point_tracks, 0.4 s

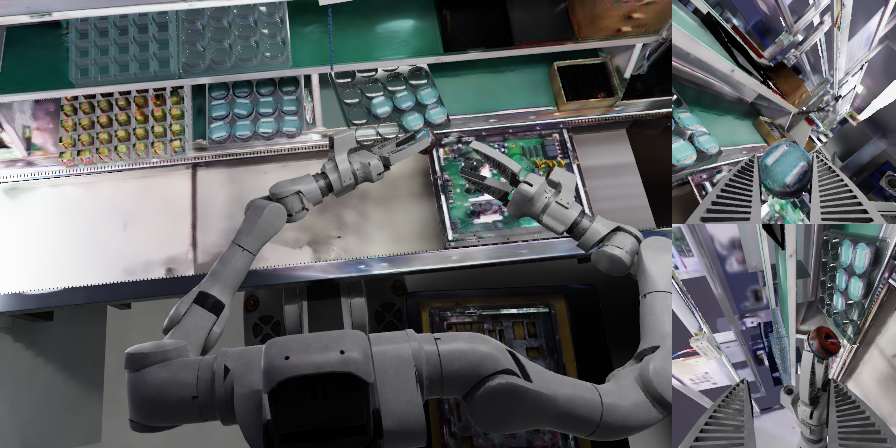R 291 -135 1101, -77 -55 32, -1 52 86, 83. L 189 -197 1204, 88 -43 21, 36 32 -88, 56. Camera 1252, -2 -32 -95
0: (520.6, 190.5, 1.062)
1: (477.0, 145.5, 1.057)
2: (465.6, 175.4, 1.145)
10: (372.1, 160.8, 1.179)
11: (424.6, 143.3, 1.171)
12: (408.5, 137.7, 1.238)

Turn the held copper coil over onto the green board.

0: (520.6, 190.6, 1.063)
1: (477.0, 145.7, 1.057)
2: (465.6, 175.6, 1.145)
10: (378.0, 169.4, 1.170)
11: (428.5, 146.0, 1.129)
12: (420.9, 141.6, 1.195)
